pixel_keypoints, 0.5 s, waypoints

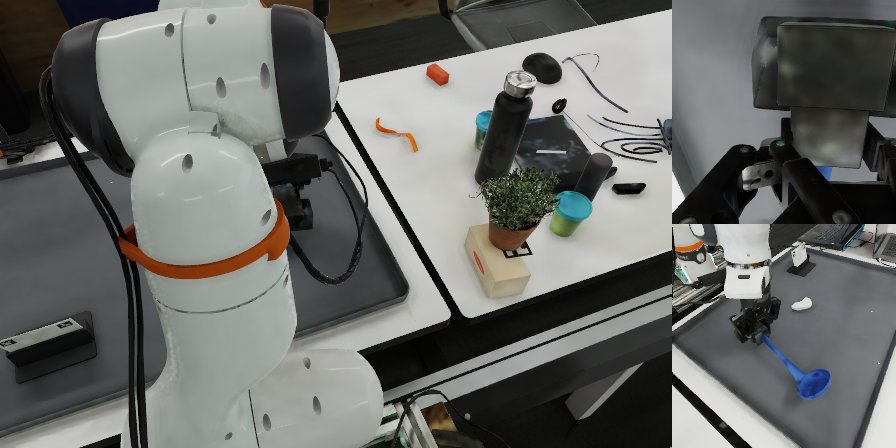R -104 -56 1090, 11 59 80, -98 19 0, 50. Camera 869, 0 -64 -77

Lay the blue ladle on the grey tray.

R434414513454469513438474513
